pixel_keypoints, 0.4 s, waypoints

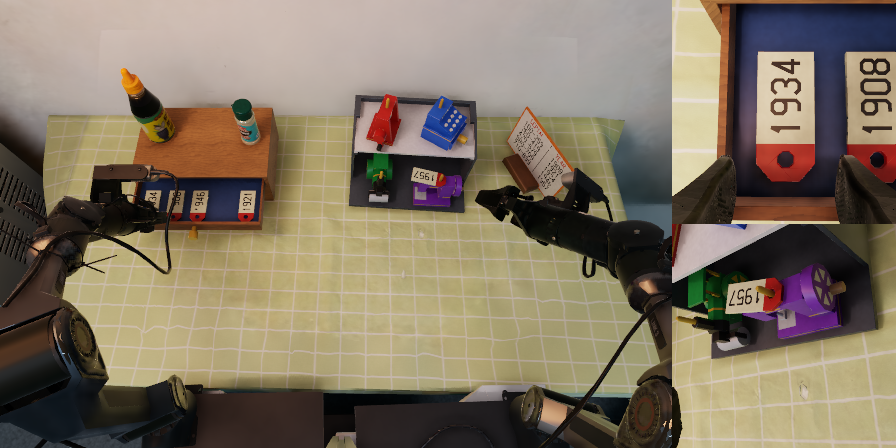R 283 -27 764, -46 -26 85, 78 34 52, 95. L -363 -17 833, 1 -8 100, 100 0 -1, 41. Camera 861, -1 -40 -91

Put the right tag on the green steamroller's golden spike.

R727505500643457498685495502 L283495538331488532296488533
